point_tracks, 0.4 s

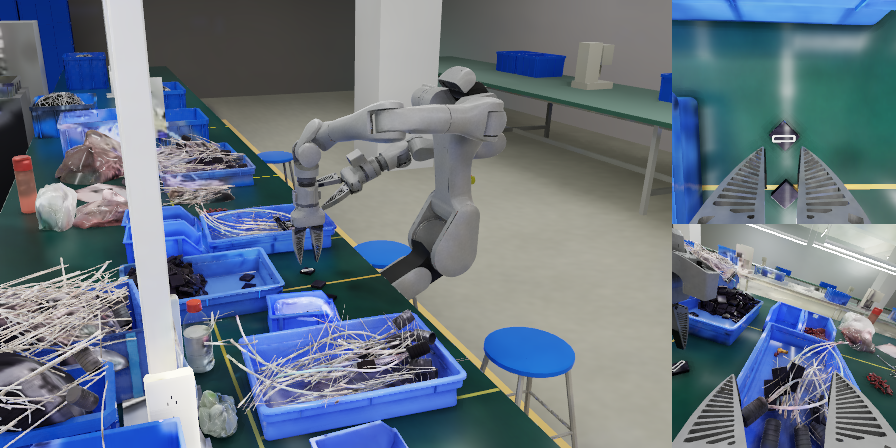R -66 -95 2156, -88 46 -14, -41 -58 70, 118. L -87 105 1938, 0 94 34, 94 -12 32, 44. Camera 821, 0 -94 -34
0: (347.2, 180.8, 2.172)
1: (324.9, 207.7, 2.107)
2: (309.2, 185.8, 2.204)
10: (307.4, 221.6, 1.897)
11: (317.8, 256.4, 1.948)
12: (298.3, 259.3, 1.928)

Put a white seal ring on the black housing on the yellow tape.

10: (307.9, 215.8, 1.796)
11: (319.0, 252.6, 1.848)
12: (298.2, 255.6, 1.827)
